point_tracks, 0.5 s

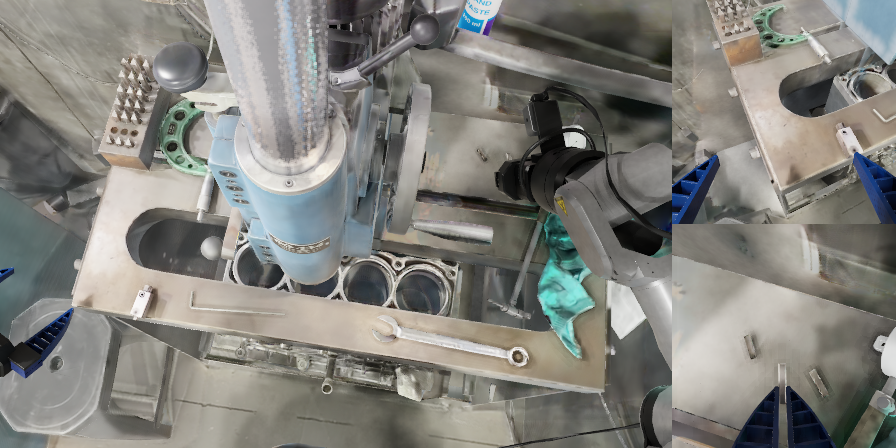R 282 -87 908, -9 -22 97, 99 -16 5, 5. L -405 99 771, 45 -48 76, 85 50 -18, 102. Camera 878, 0 -31 -95
0: (548.1, 180.0, 0.792)
1: (506.7, 170.3, 0.908)
2: (521.9, 167.8, 0.909)
10: (-50.4, 355.8, 0.681)
11: (69.4, 321.3, 0.760)
12: (1.1, 274.1, 0.782)

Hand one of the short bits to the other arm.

0: (553.1, 182.1, 0.773)
1: (510.5, 170.9, 0.889)
2: (522.9, 168.7, 0.890)
